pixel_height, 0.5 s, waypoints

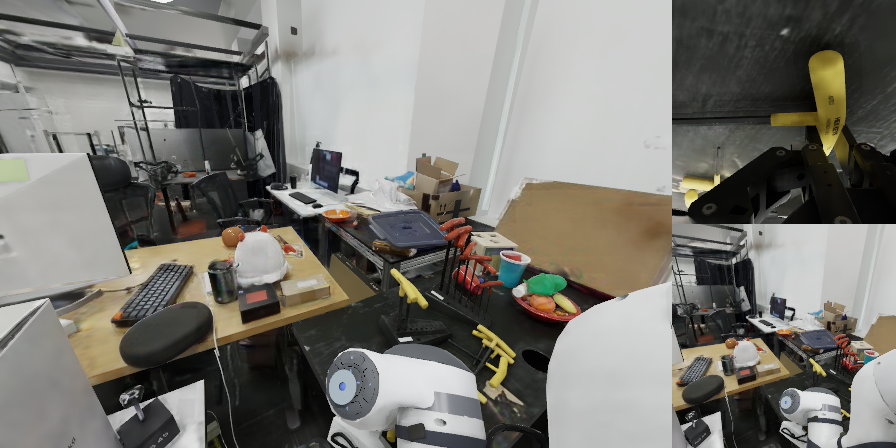R 143 551 356, 36 81 46, -79 0 61, 17. Camera 569, 0 36 93, 100 -1 0

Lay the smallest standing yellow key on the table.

R401403019500500500518
